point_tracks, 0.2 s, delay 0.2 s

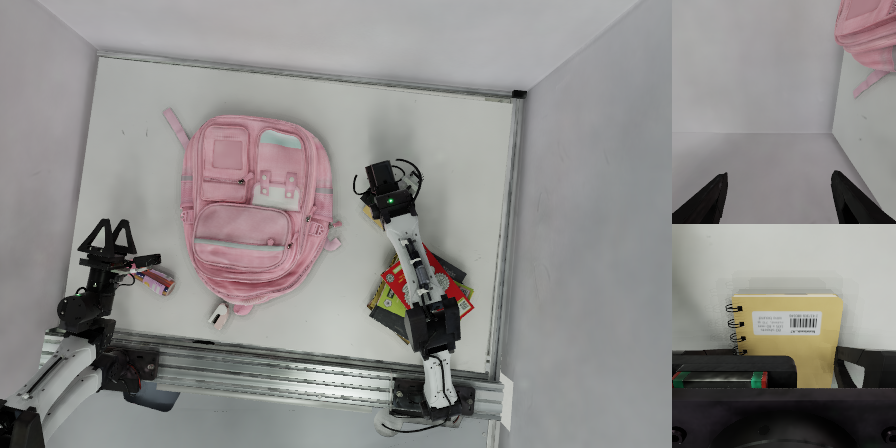R 134 -44 1153, 10 -4 99, -73 -68 5, 86. L -477 3 972, 20 -98 1, 1 1 100, 79. Camera 1174, -1 -4 -100
0: (389.0, 206.9, 1.034)
1: (403.7, 221.1, 1.151)
2: (373.1, 192.7, 1.156)
10: (103.0, 280.2, 0.971)
11: (125.2, 225.6, 1.021)
12: (102.3, 225.3, 0.923)

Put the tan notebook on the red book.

0: (390.6, 205.5, 0.998)
1: (404.6, 219.2, 1.115)
2: (374.9, 191.3, 1.119)
10: (103.1, 280.2, 0.971)
11: (125.3, 225.6, 1.022)
12: (102.2, 225.3, 0.922)
